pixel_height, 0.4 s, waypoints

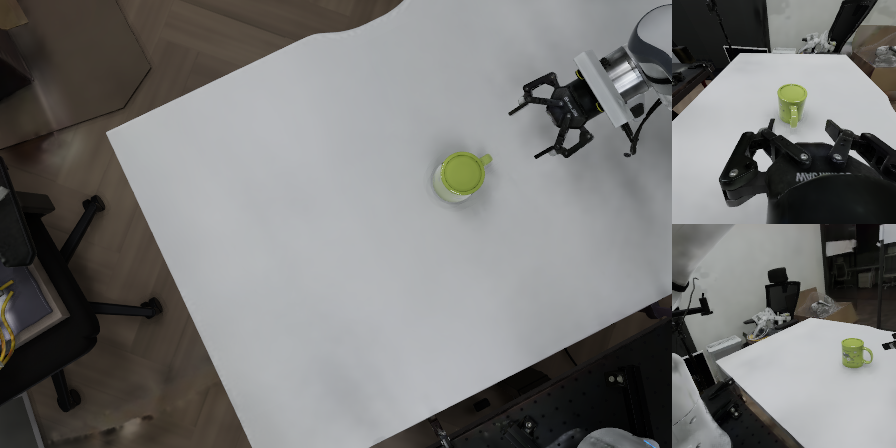R 338 1126 273, -76 50 -42, -48 1 88, 88. Camera 1249, 0 100 10, 100 0 0

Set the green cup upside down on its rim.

done
